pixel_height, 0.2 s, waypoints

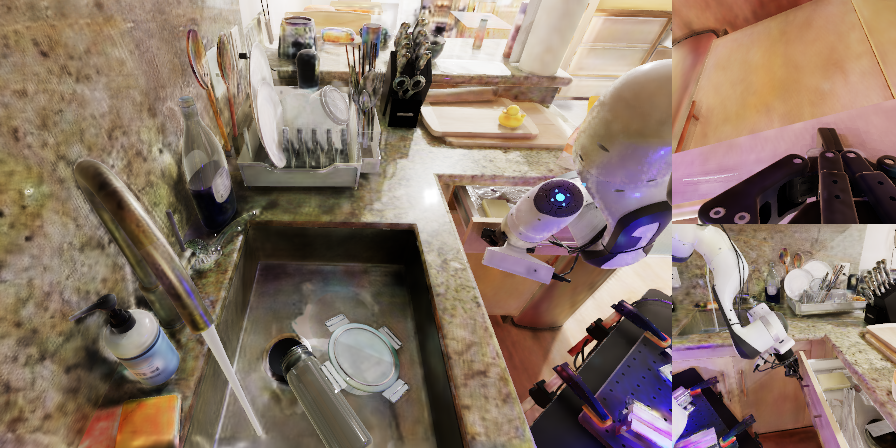R 449 634 590, 19 86 47, -92 -2 40, 0. Camera 669, 1 68 73, 100 -2 0

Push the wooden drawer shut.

R492235031511494494499
